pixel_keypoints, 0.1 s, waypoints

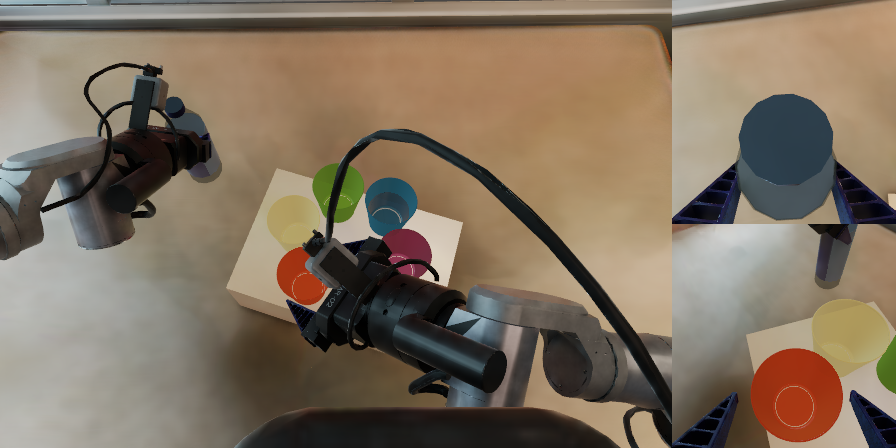R -34 71 644, -67 -19 72, 56 -76 32, 88. L -252 -154 805, 12 -45 88, 99 15 -6, 64. Camera 850, 0 -38 -93

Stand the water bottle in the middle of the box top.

R544619482454628483502528485 L319393487364361490339355486
